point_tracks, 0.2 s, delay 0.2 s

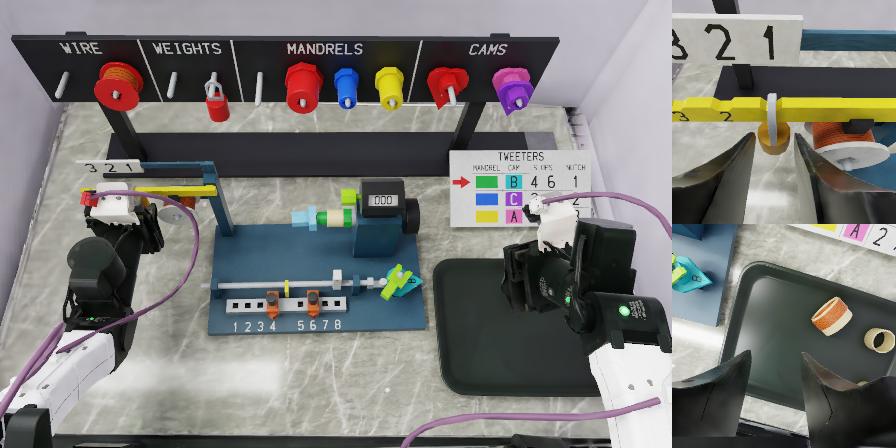R 283 87 819, -20 -20 96, 96 -25 15, 47. L -325 -29 883, -3 -83 56, 100 -1 4, 37. Camera 951, 3 -46 -89
0: (569.6, 308.5, 0.704)
1: (501.1, 286.6, 0.814)
2: (540.4, 275.1, 0.824)
10: (125.2, 270.2, 0.815)
11: (156.6, 206.5, 0.884)
12: (121.6, 206.8, 0.882)

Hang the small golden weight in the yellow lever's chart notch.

0: (569.6, 308.5, 0.704)
1: (501.3, 286.5, 0.814)
2: (540.0, 275.2, 0.824)
10: (119.7, 298.3, 0.789)
11: (152.2, 231.4, 0.860)
12: (116.9, 231.9, 0.858)
